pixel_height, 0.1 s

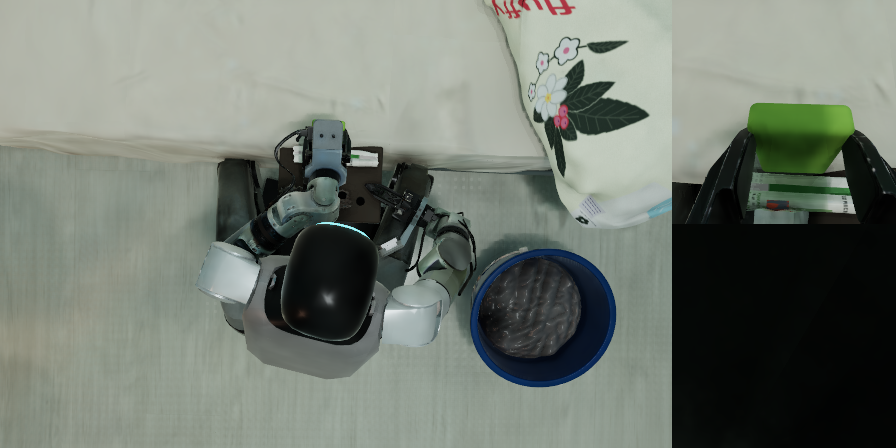R 54 1453 26, -88 6 47, -3 -100 7, 20. L -25 1362 126, 4 62 78, 100 1 -6, 50. Camera 1895, -1 100 -3, 100 1 0

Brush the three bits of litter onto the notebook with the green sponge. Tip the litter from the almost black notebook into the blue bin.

R371189444499501500480 L314120553500500499459
